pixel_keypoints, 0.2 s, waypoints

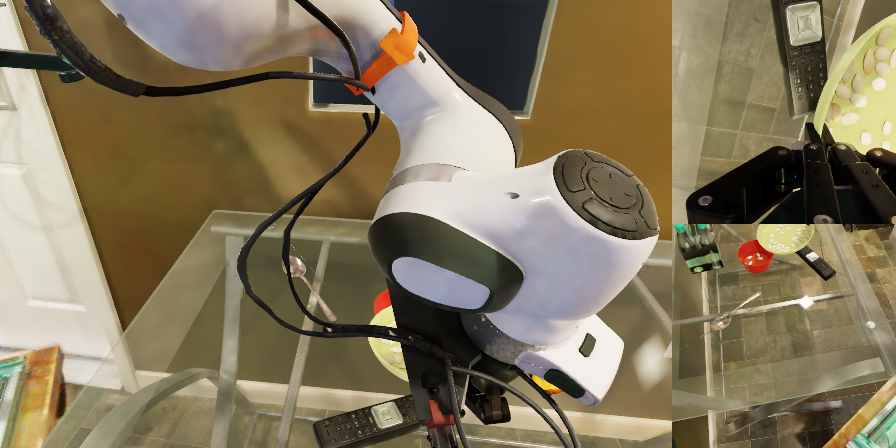R 149 194 536, -5 62 78, -12 -78 62, 4. Camera 543, 1 -86 -52

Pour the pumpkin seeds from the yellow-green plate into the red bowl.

R656679494626754497622730492
